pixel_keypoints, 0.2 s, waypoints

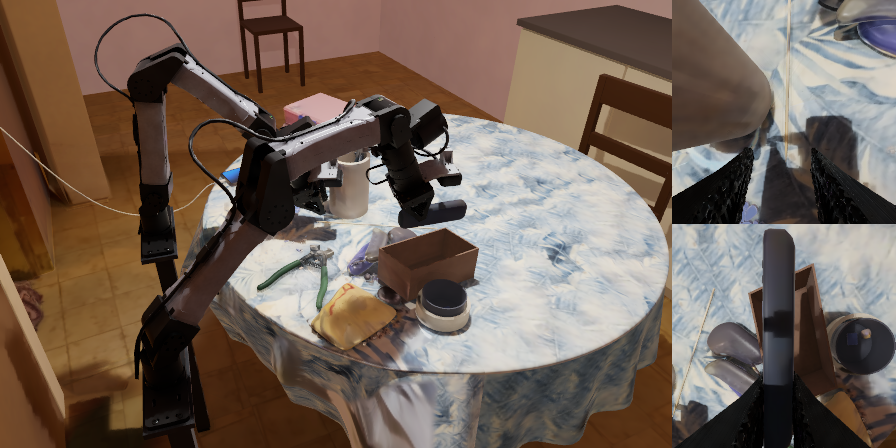R 168 -22 1083, 35 66 67, 25 62 -74, 19. L -35 -49 1314, 51 63 58, -10 72 -69, 48. Camera 770, 0 -82 -57

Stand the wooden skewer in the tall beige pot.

R569442515581502507587515510 L461433512487493516489467509
